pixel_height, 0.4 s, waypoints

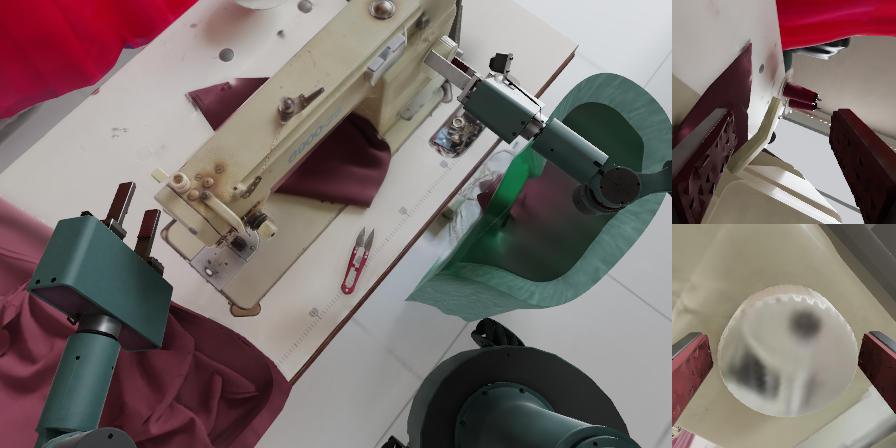R 148 574 393, -75 1 66, 45 73 51, 67. L -227 525 168, 1 34 94, -25 -91 33, 41. Camera 687, 0 96 27, 100 0 0

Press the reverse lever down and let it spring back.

R447063114500500500499 L138207162500500500501
